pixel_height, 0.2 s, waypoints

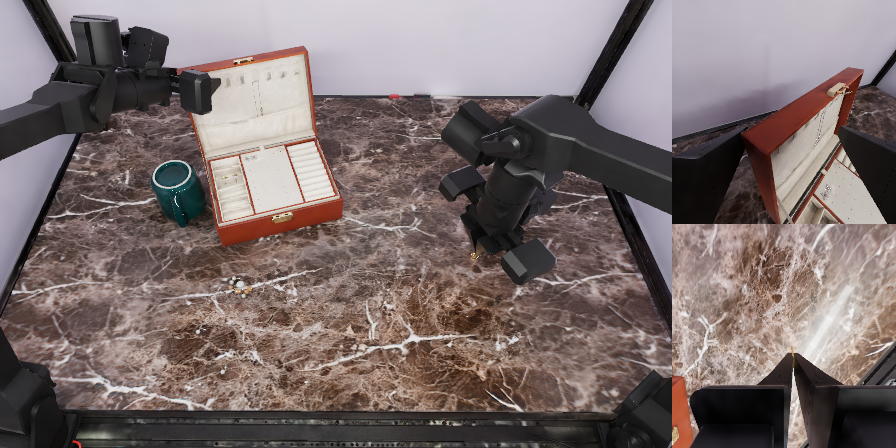R 218 591 370, 0 100 0, 44 0 -90, 0. L -239 507 665, 51 41 76, 85 -16 -50, 82. Camera 721, 0 82 58, 100 0 0

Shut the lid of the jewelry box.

R479249129501501501500 L198085217505506508500
